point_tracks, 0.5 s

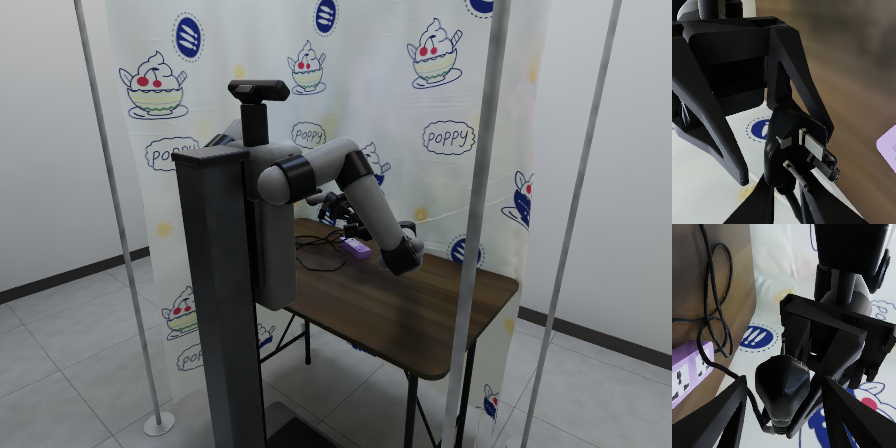R 60 -11 1400, -61 -15 78, -10 -96 -26, 46. L 74 -20 1426, 76 55 -34, -32 78 55, 16. Camera 628, 0 -94 -34
0: (377.3, 225.9, 1.306)
1: (354.2, 229.9, 1.408)
2: (352.5, 211.4, 1.391)
10: (331.1, 200.2, 1.467)
11: (355.2, 222.3, 1.436)
12: (358.7, 214.3, 1.416)

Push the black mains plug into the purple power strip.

0: (376.7, 226.1, 1.308)
1: (353.0, 224.1, 1.404)
2: (352.5, 218.4, 1.399)
10: (331.1, 200.2, 1.467)
11: (355.9, 220.5, 1.431)
12: (357.9, 216.1, 1.420)
